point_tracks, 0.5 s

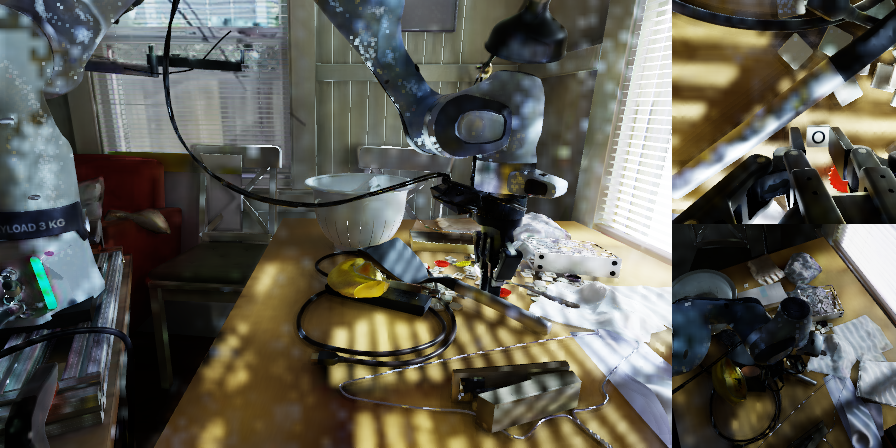R 264 110 690, -2 97 25, -5 -25 97, 25. Camera 315, 1 -96 -27
0: (498.3, 220.4, 0.660)
1: (495.6, 293.8, 0.668)
2: (484.3, 283.2, 0.711)

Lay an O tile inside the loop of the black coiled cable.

0: (499.4, 222.5, 0.665)
1: (496.6, 295.1, 0.675)
2: (485.5, 283.9, 0.719)
